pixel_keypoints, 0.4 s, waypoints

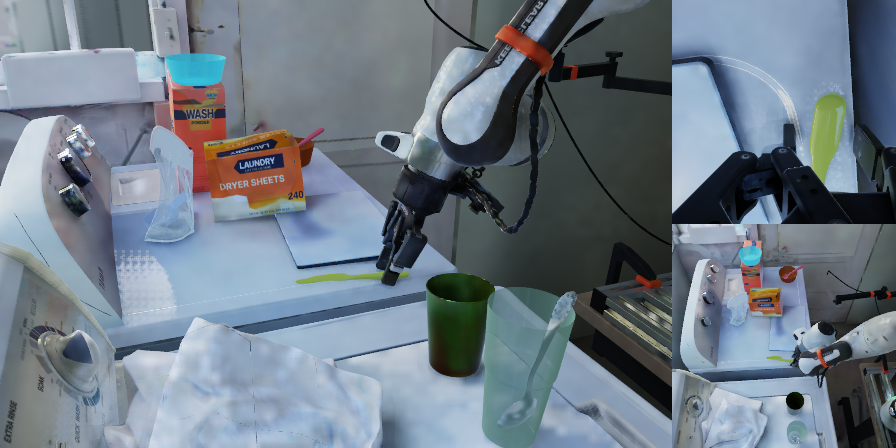R 78 71 938, -34 88 34, 10 39 -91, 42. Camera 445, 0 -92 -39

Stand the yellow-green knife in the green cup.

R581464501550561488554577514
